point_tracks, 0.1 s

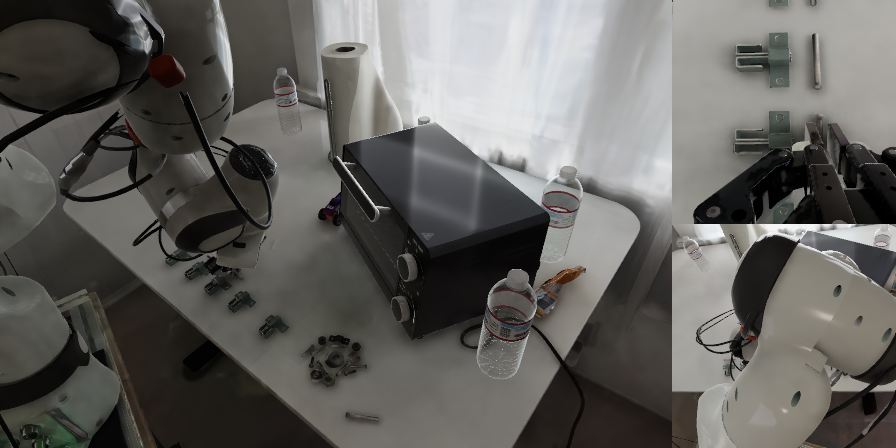R -208 90 928, -27 52 81, 67 -51 54, 13. Camera 647, -9 -78 -62
0: (238.4, 239.3, 0.830)
1: (226.1, 273.2, 0.919)
2: (239.1, 264.0, 0.937)

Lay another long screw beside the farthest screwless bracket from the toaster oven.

0: (237.9, 239.0, 0.832)
1: (223.8, 273.5, 0.918)
2: (239.6, 262.4, 0.940)
